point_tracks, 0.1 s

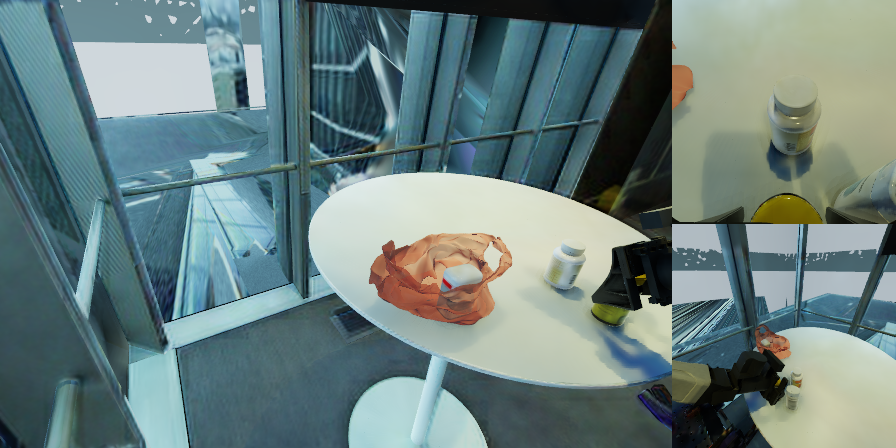R 502 129 586, -29 14 95, 94 -15 31, 70. Camera 440, 2 -87 -49
0: (703.7, 301.2, 0.472)
1: (596.0, 300.9, 0.572)
2: (629.8, 289.9, 0.599)

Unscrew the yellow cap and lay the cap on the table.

0: (705.3, 299.8, 0.470)
1: (597.5, 301.4, 0.570)
2: (631.1, 290.4, 0.597)
